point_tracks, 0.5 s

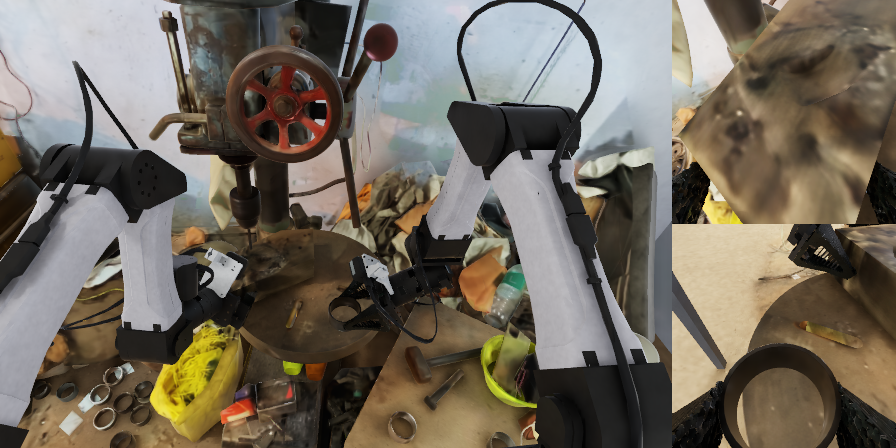R 22 163 681, -89 42 19, -15 -64 75, 61. L -211 126 748, 25 -16 96, 87 46 -15, 94. Camera 623, 6 -77 -63
0: (406.7, 286.0, 0.658)
1: (351.4, 329.6, 0.651)
2: (344.1, 294.1, 0.712)
10: (197.9, 307.0, 0.634)
11: (256.9, 298.8, 0.739)
12: (211.0, 271.8, 0.757)

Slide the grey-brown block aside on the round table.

0: (453.2, 297.4, 0.631)
1: (387.1, 320.9, 0.658)
2: (390.3, 294.5, 0.706)
10: (238.8, 304.3, 0.666)
11: (292.6, 296.8, 0.766)
12: (249.0, 269.6, 0.789)
